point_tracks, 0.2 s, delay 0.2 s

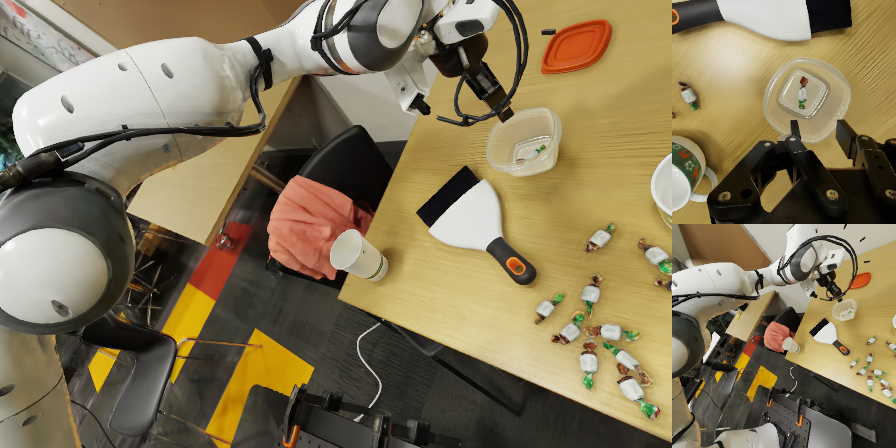R 262 -189 633, 67 44 59, -14 -71 69, 42. Camera 629, -67 -44 -60
0: (462.6, 54.8, 0.562)
1: (506.9, 116.7, 0.612)
2: (490.6, 97.2, 0.654)

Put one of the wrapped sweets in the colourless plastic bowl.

0: (462.9, 54.8, 0.560)
1: (507.0, 117.0, 0.611)
2: (490.8, 97.7, 0.653)
